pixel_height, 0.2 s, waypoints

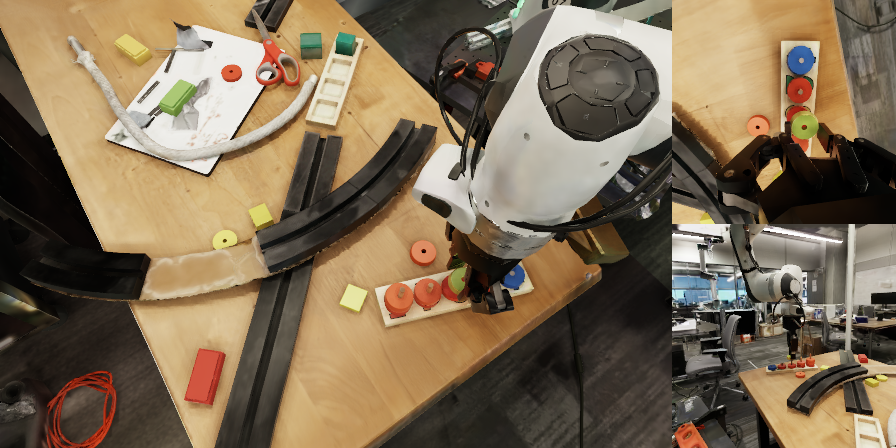R 159 540 196, 2 100 0, 20 0 -98, 35. Camera 606, -1 89 45, 100 1 0

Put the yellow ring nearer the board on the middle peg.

R461277064500497502465
